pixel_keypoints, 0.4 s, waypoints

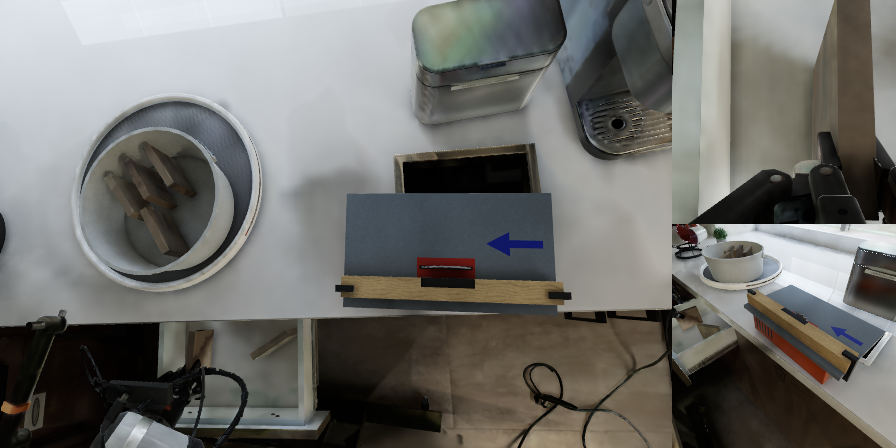R -333 330 988, 17 -41 90, 98 -1 -19, 17. Camera 881, -16 -18 -97

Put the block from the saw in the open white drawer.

R332774498355713497362714501
